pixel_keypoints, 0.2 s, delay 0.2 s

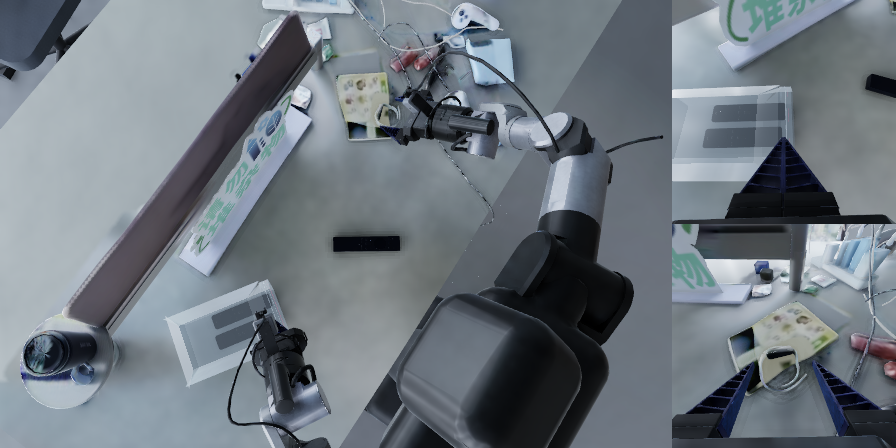R 144 -294 1297, -75 -30 59, 47 -87 16, 87. L -143 234 1152, -24 -45 86, 93 -37 7, 2. Camera 1249, 0 -19 -98

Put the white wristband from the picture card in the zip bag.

R592349507544364506563311507 L447700500443646500436649500
